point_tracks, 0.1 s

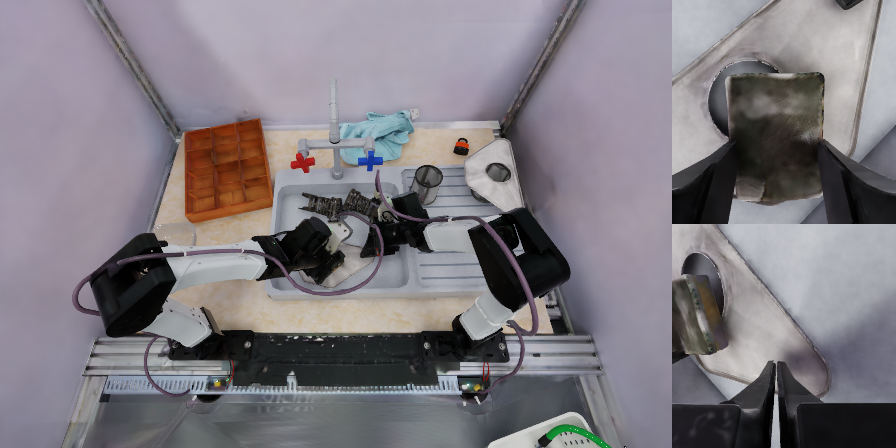R 79 78 901, -67 16 72, 73 -1 68, 4. L -36 104 872, 47 3 88, 64 67 -37, 56. Camera 855, -3 -49 -87
0: (399.9, 247.9, 0.814)
1: (361.5, 252.7, 0.893)
2: (367.3, 252.1, 0.909)
10: (296.9, 266.7, 0.766)
11: (331.8, 273.4, 0.858)
12: (313.9, 252.9, 0.886)

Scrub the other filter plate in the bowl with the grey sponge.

0: (403.7, 254.3, 0.821)
1: (366.9, 260.2, 0.904)
2: (373.3, 259.6, 0.920)
10: (310.4, 261.6, 0.770)
11: (341.7, 269.3, 0.863)
12: (325.9, 252.2, 0.889)
